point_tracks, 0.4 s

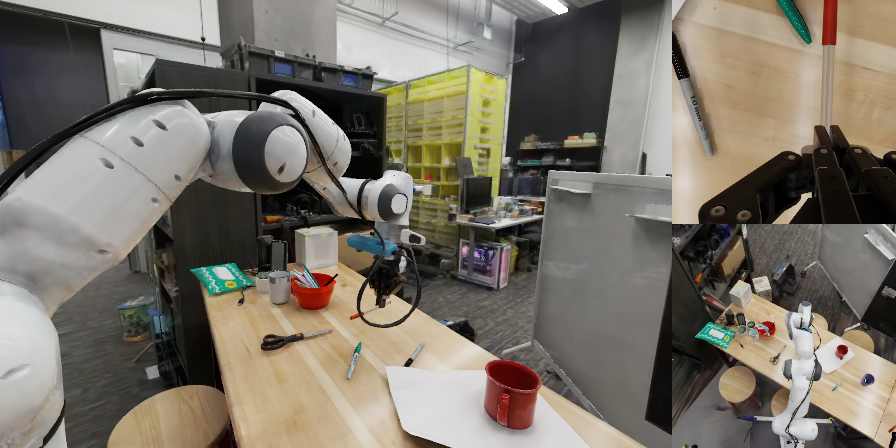R 118 208 861, -13 99 8, -65 -14 74, 6. Camera 460, 0 -98 -19
0: (386.9, 258.2, 0.852)
1: (384.5, 304.3, 0.852)
2: (376.9, 301.1, 0.871)

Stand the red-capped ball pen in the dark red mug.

0: (387.7, 256.1, 0.849)
1: (384.4, 302.0, 0.852)
2: (378.7, 299.6, 0.867)
